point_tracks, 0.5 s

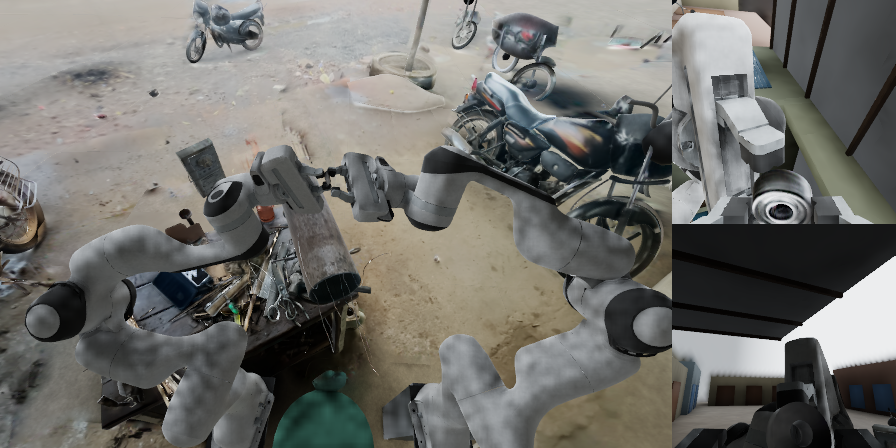R -4 -95 629, -94 -8 -32, -14 -77 62, 52. L -30 -99 630, 93 -7 -36, -33 -55 -76, 28. Camera 1072, 0 -62 -78
0: (381.7, 188.4, 0.667)
1: (336.3, 193.0, 0.606)
2: (332.0, 171.3, 0.651)
10: (277.0, 186.5, 0.672)
11: (318.6, 172.5, 0.611)
12: (326.5, 187.0, 0.648)

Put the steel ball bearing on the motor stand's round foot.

0: (378.4, 184.8, 0.665)
1: (331.7, 189.5, 0.608)
2: (328.3, 167.9, 0.653)
10: (277.0, 186.5, 0.672)
11: (319.0, 173.3, 0.613)
12: (326.1, 186.2, 0.646)
